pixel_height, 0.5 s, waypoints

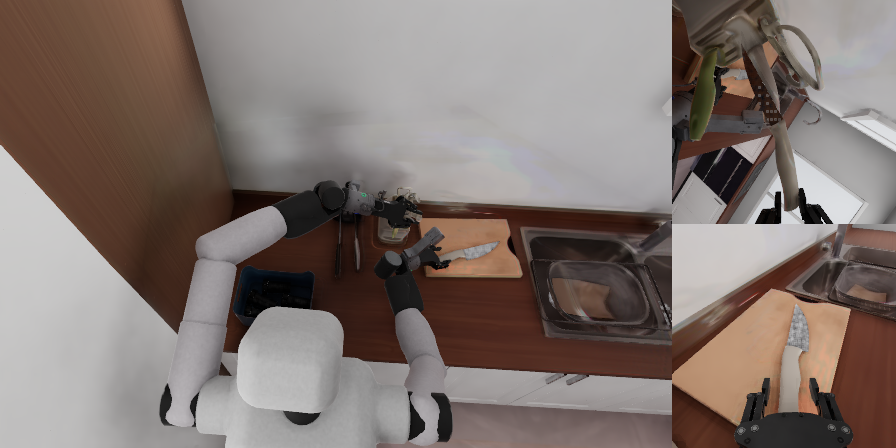R 403 1190 689, 81 43 38, 43 0 -90, 49. L 247 894 640, 94 33 -1, 28 -79 54, 20. Camera 1257, 2 83 56, 100 -3 0

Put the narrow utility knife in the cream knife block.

R442256067500500500501 L415217355500502499480
